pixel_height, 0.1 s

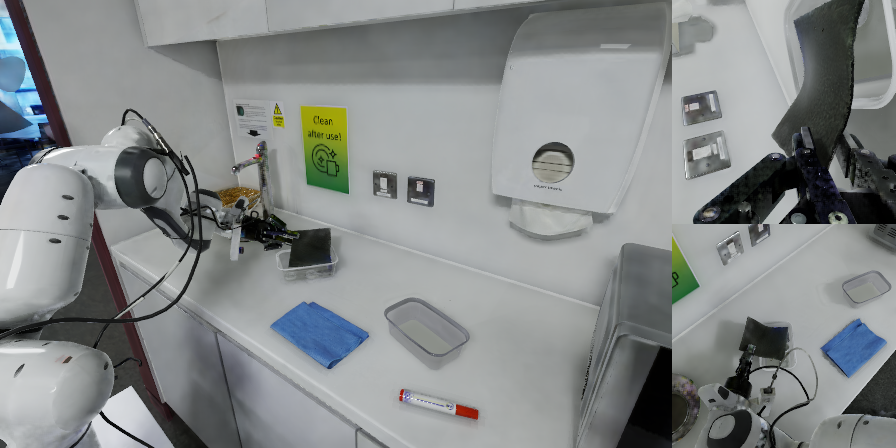R -148 500 983, 96 28 -5, -27 95 17, 24. Camera 574, -2 42 91, 100 4 0

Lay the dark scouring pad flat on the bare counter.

R296237081500500500493
